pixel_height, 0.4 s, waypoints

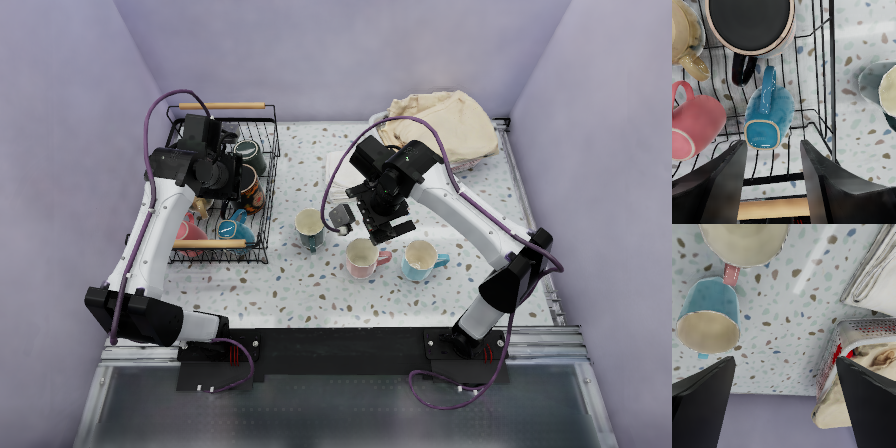R 106 733 430, -15 98 13, -42 -18 89, 85. L -261 709 477, 1 85 53, 100 4 -8, 42. Camera 957, -1 87 49, 100 1 0

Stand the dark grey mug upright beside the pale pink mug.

R415203250504561521501 L250199232489512503499
